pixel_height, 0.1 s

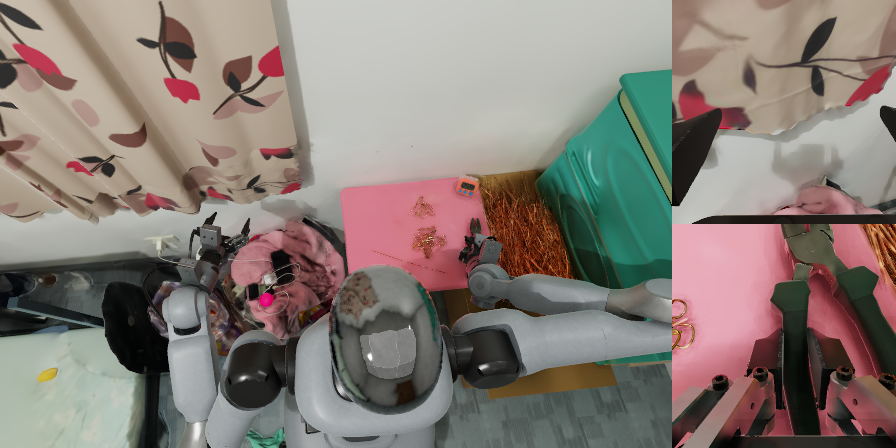R 408 1159 389, 17 81 56, 96 -1 -28, 17. L -305 965 427, 20 29 94, 98 -4 -20, 98. Camera 1177, -2 92 38, 100 2 0

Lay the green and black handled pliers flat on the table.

R472245049501499500483
